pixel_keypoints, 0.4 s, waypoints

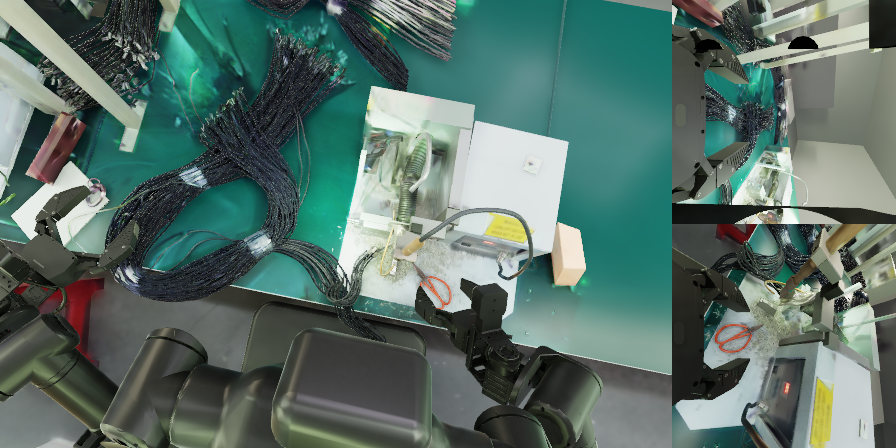R 221 132 921, -23 -41 88, 97 -14 19, 91. L -395 -44 788, 54 -73 42, 83 55 -10, 108. Camera 992, 0 -20 -98

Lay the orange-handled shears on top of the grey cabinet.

R622645499573600507626587496 L233538500311492500259436500
